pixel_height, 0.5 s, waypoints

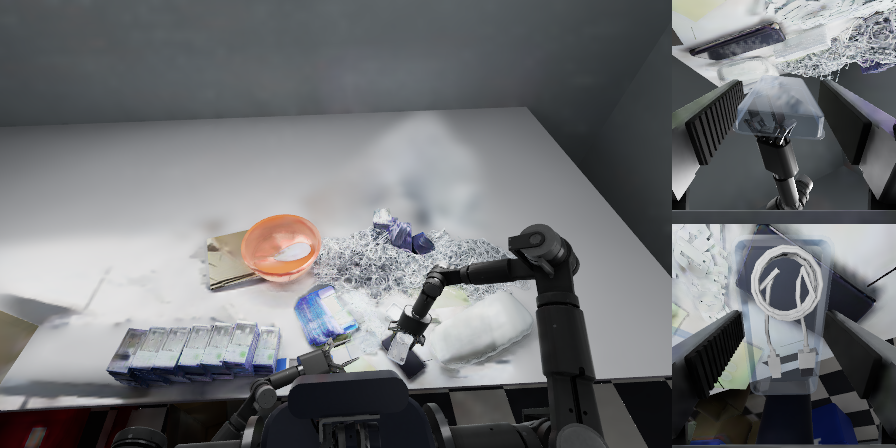R 223 1184 503, -15 99 -7, 90 10 -43, 61. L 48 1180 478, 87 23 45, -40 -22 89, 58. Camera 1280, -1 74 67, 100 1 0

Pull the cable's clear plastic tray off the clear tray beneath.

R402344085503473497489 L349346117479489489485
